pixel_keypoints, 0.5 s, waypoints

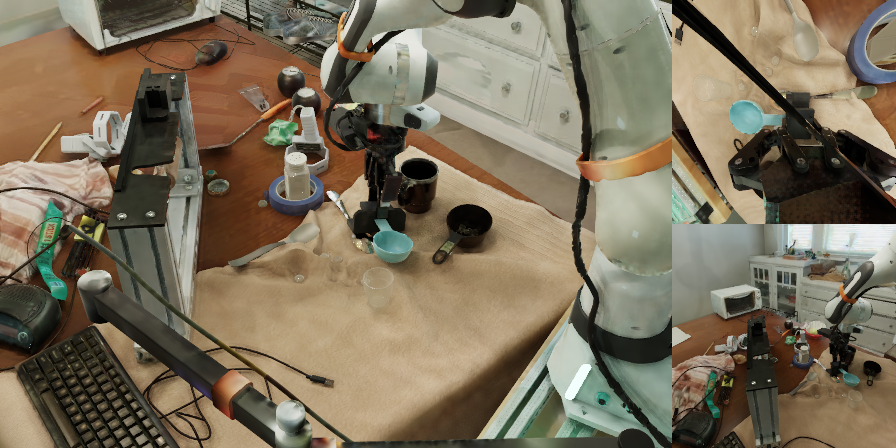R 78 -31 1407, -8 91 42, -26 -42 87, 46. Camera 948, 0 -76 -65

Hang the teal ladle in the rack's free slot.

R538368483533465497529457472
